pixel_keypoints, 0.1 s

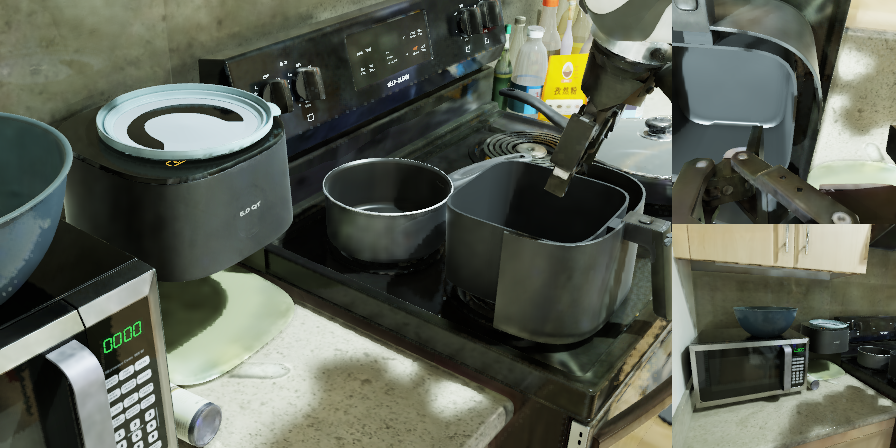R 266 -53 939, -20 76 61, -56 42 -71, 87. Camera 648, 0 -88 -48

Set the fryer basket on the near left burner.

done
